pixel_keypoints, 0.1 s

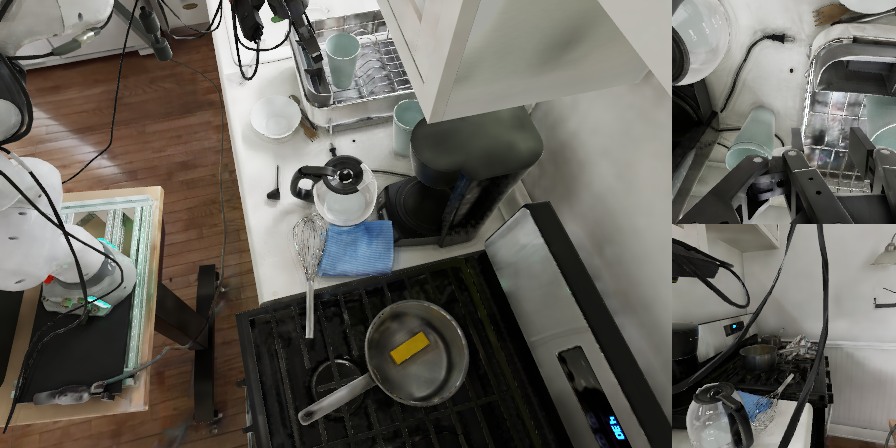R -46 -370 921, 31 41 85, -31 -81 50, 39. Camera 958, 0 -44 -90

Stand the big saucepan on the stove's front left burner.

R454193484480275488474251484
